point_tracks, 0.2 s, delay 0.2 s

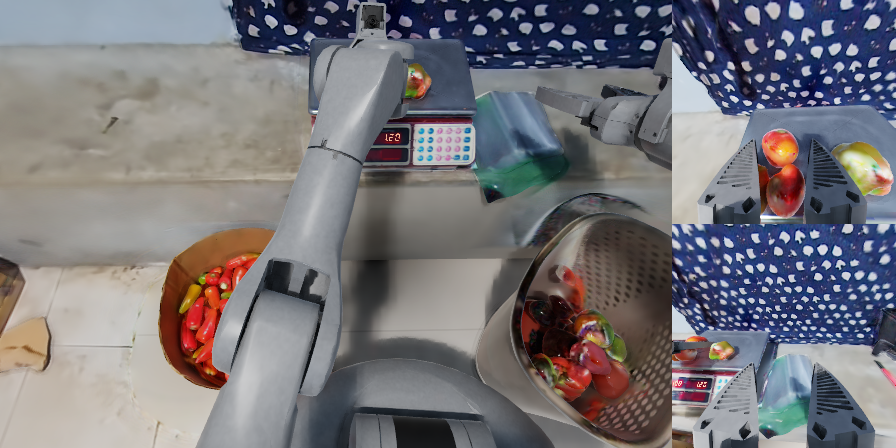R 387 -213 595, -6 -52 85, 100 -4 5, 101. L 41 -317 749, -5 -42 91, 100 2 6, 94. Base. Camera 1117, 0 -46 -89
0: (630.0, 111.7, 0.492)
1: (538.7, 93.7, 0.592)
2: (610.7, 91.8, 0.598)
10: (362.5, 71.0, 0.640)
11: (383.6, 70.2, 0.752)
12: (328.0, 67.4, 0.745)
base: (0.000, 0.000, 0.000)

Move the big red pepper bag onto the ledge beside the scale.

0: (630.0, 111.7, 0.492)
1: (538.2, 93.8, 0.592)
2: (611.3, 91.7, 0.598)
10: (360.6, 68.4, 0.641)
11: (376.4, 68.0, 0.753)
12: (330.6, 65.4, 0.746)
